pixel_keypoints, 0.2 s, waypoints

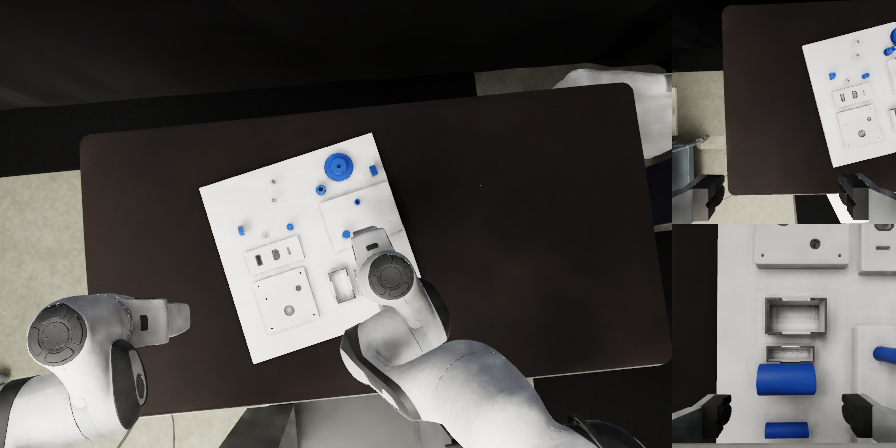R 81 109 1202, 0 10 99, -32 -94 10, 78. L -325 153 983, -2 9 100, 100 -7 2, 78. Camera 1285, 0 -10 -99

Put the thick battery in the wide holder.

R545580506548616506532547506 L274652499330640499269647499
